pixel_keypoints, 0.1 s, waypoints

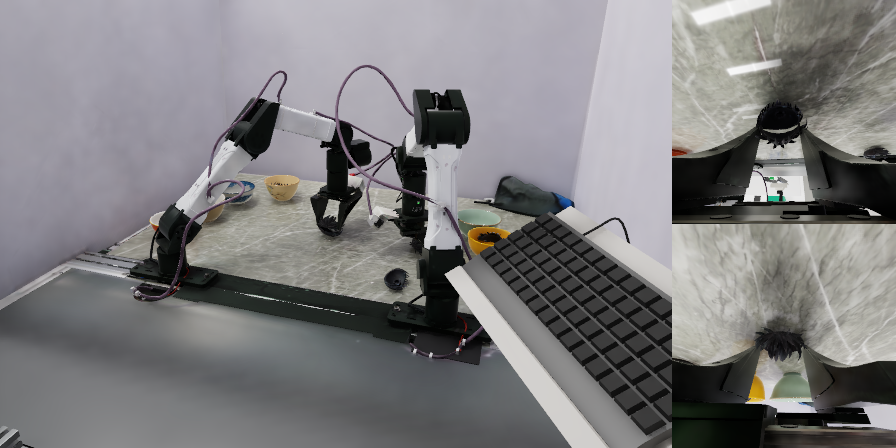R 224 47 1334, -1 92 40, -25 -39 89, 70. L -15 -6 1406, -2 92 39, 87 21 -45, 62. Camera 592, 0 -92 -40

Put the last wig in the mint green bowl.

R590459497592533503582517491 L494442504506509505483501503
